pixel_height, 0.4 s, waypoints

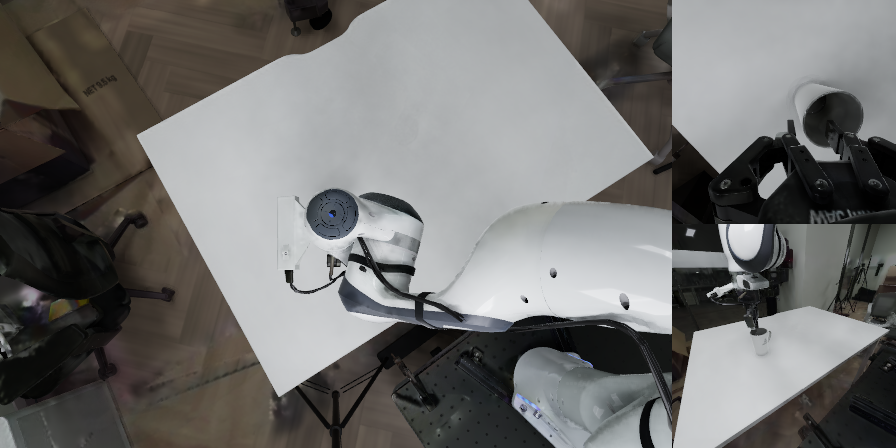R -5 834 130, 0 100 7, -1 -7 100, 41. Camera 997, 0 98 19, 100 0 0

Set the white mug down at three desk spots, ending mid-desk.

R335239112500500500501
